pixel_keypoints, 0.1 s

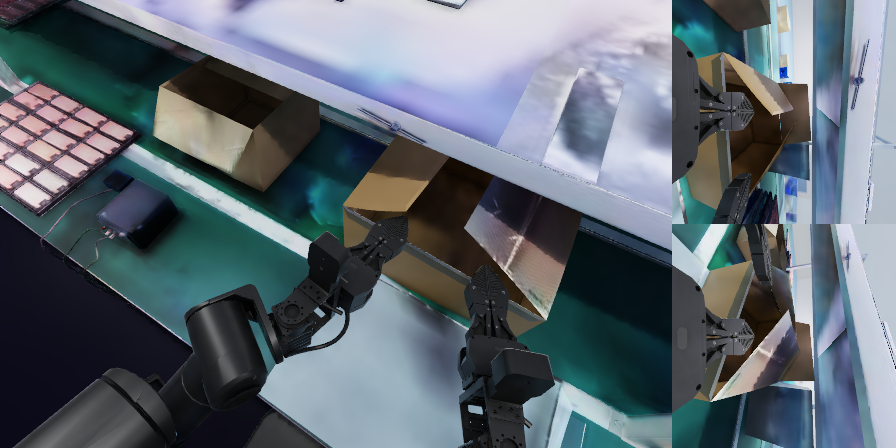R 241 84 571, 19 -73 66, 98 16 -11, 0. L 109 3 596, 64 -55 54, 76 55 -34, 0. Camera 758, 0 -54 -84

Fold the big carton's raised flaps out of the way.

R666640514653541512665544512 L531525515576470514567461514
